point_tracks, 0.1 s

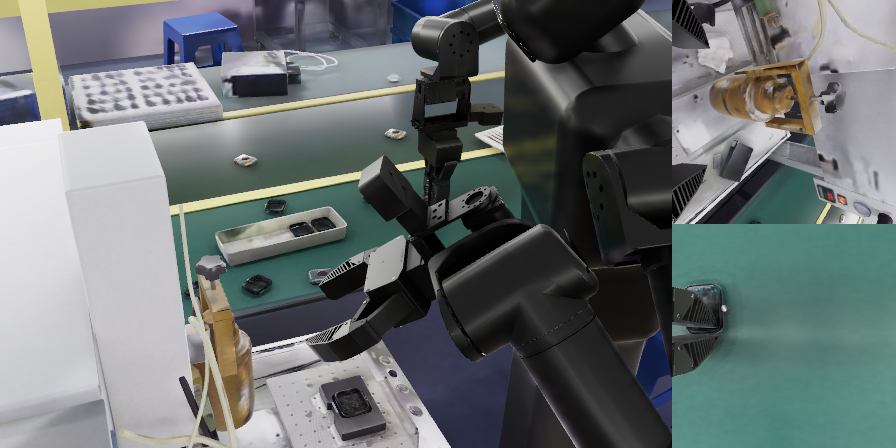R 195 -44 1530, -1 86 51, 36 48 -80, 6. L -30 111 855, -81 43 40, 14 -52 84, 94. Camera 765, 0 -86 -51
0: (439.9, 145.8, 1.469)
1: (432.3, 198.5, 1.541)
2: (438.4, 204.5, 1.520)
10: (400.2, 280.9, 0.807)
11: (316.8, 293.8, 0.903)
12: (298.9, 359.6, 0.807)

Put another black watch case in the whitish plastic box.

0: (441.0, 141.3, 1.465)
1: (434.3, 195.1, 1.534)
2: (439.0, 199.6, 1.518)
